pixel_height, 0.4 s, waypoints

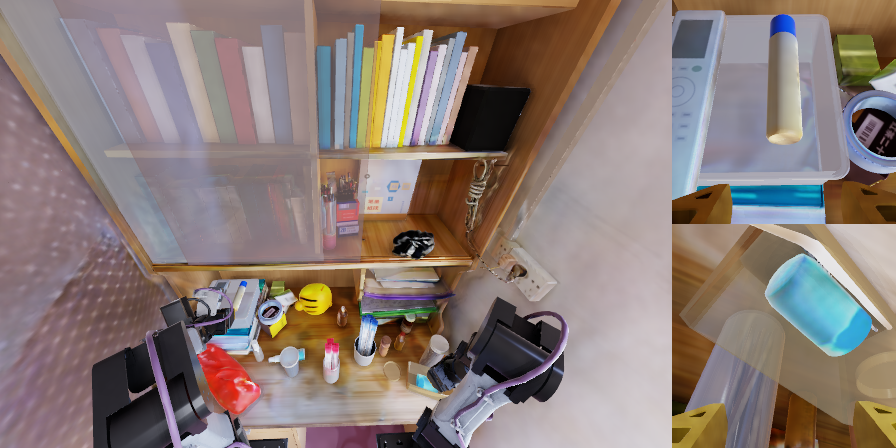R 353 786 299, -8 95 30, -87 8 -48, 49. L -355 643 411, -2 59 81, 100 -3 5, 41. Camera 896, 1 57 82, 100 -2 0

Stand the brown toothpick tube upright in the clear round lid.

R443385129493462492499 L222313252500499499501
